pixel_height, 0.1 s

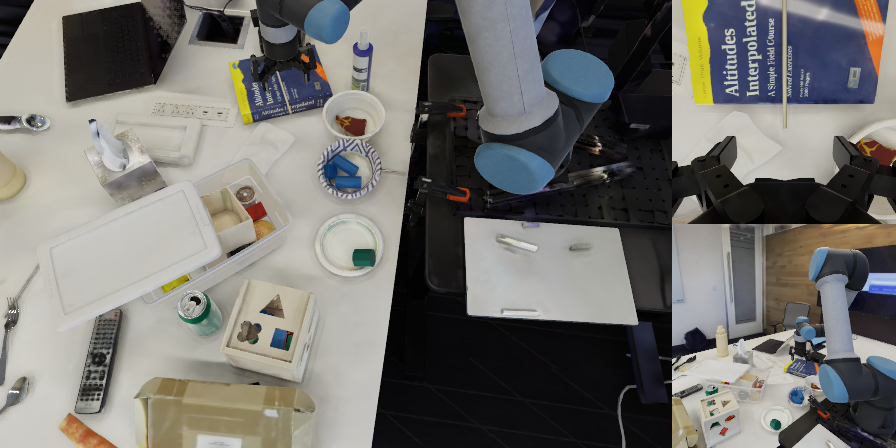R -115 832 790, 0 100 1, 96 0 29, 85. Camera 964, 0 89 45, 100 0 0

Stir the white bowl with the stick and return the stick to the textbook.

done
